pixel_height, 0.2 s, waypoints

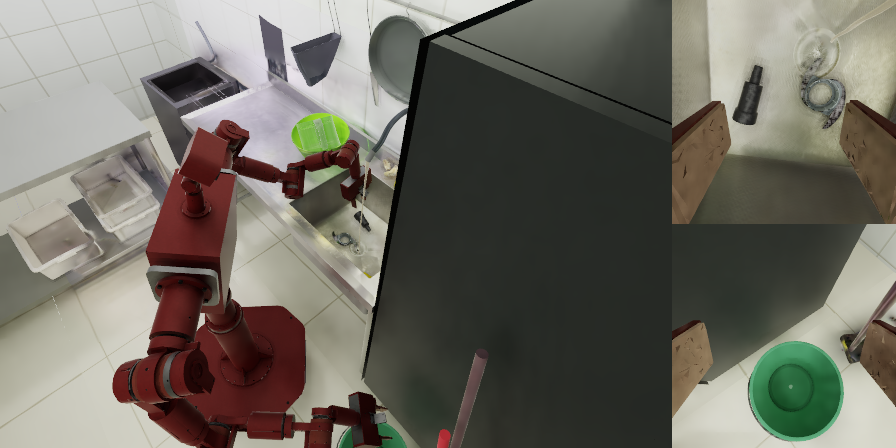R 156 1281 243, 69 72 4, 9 -2 -100, 74. L 98 1110 1063, 14 99 -3, -68 7 -73, 53. Base. Camera 1360, 0 77 64, 100 0 0

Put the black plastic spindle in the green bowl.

L361203211507514505498 B500500500
